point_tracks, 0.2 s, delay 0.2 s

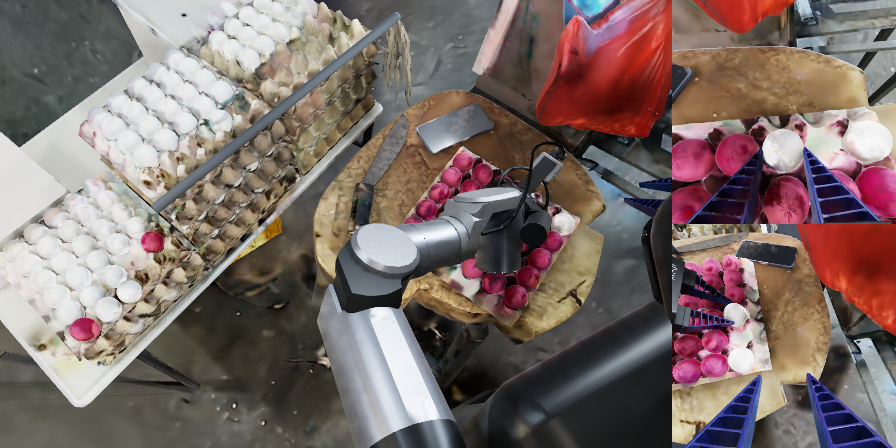R 545 -57 816, -47 -20 86, 75 -60 27, 46. L 379 -52 915, 51 -24 83, 73 62 -27, 41. Camera 984, 0 -40 -91
0: (716.2, 202.9, 0.713)
1: (626.5, 203.0, 0.808)
2: (647.5, 181.7, 0.825)
10: (511.8, 211.1, 0.816)
11: (535.8, 207.4, 0.907)
12: (510.5, 189.3, 0.923)

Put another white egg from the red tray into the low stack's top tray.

0: (716.0, 203.0, 0.713)
1: (626.4, 203.1, 0.808)
2: (647.3, 181.9, 0.825)
10: (512.8, 209.6, 0.810)
11: (535.9, 204.7, 0.901)
12: (513.0, 188.4, 0.916)
